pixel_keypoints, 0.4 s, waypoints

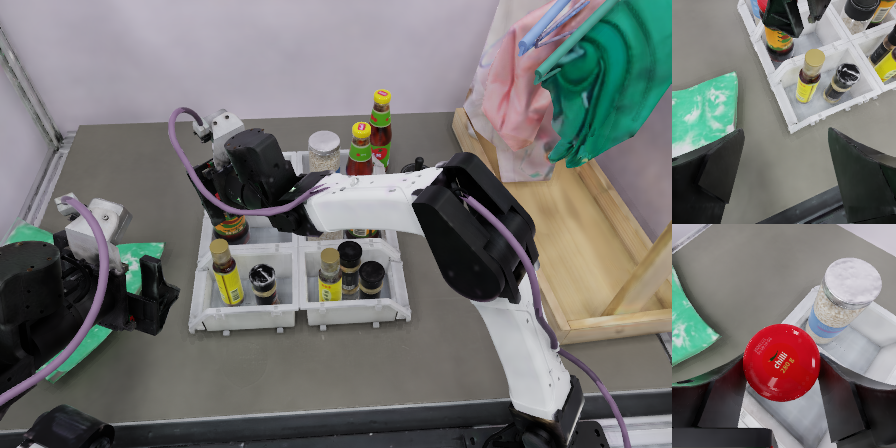R -194 -56 861, -64 -26 73, 72 -53 45, 67. L -255 75 673, 29 -39 87, 95 25 -20, 81. Camera 765, 0 -65 -76

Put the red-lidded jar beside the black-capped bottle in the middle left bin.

R425484512377472525399452503 L244662500344600499275568501
